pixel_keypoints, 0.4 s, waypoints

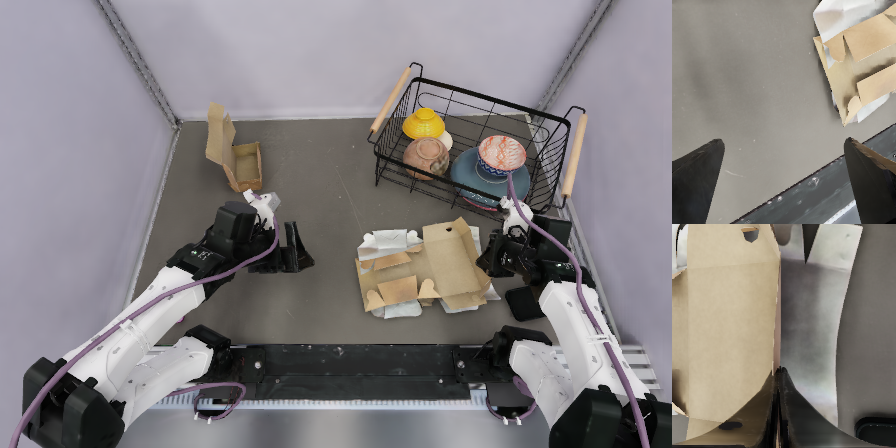R 332 81 821, -24 -19 95, 97 0 24, 2. L -94 78 784, 56 -7 82, 82 -8 -57, 89. Camera 850, -4 -48 -87

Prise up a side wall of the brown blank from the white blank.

R683566476642535476647535474 L417568501479552498439553503
